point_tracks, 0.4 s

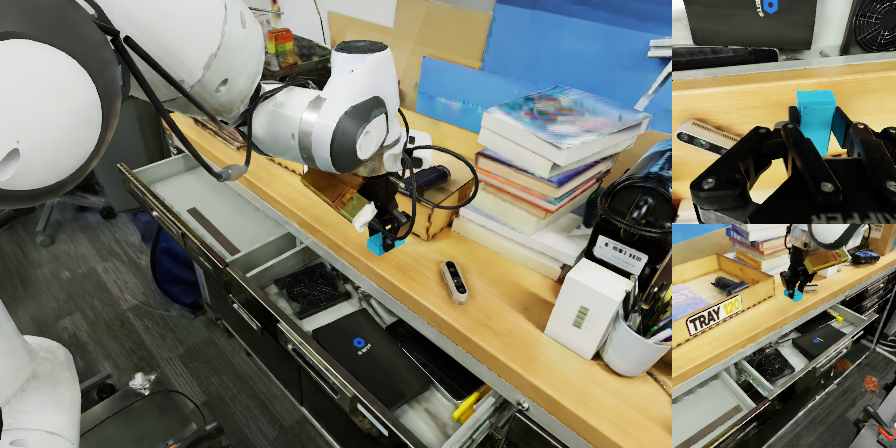R 80 26 816, 14 73 67, -58 -49 65, 32. Camera 573, 0 -80 -60
0: (375.8, 185.1, 0.736)
1: (391.2, 246.4, 0.799)
2: (372.2, 231.5, 0.833)

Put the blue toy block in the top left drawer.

0: (324.0, 167.0, 0.786)
1: (337.1, 221.8, 0.860)
2: (330.5, 216.5, 0.873)
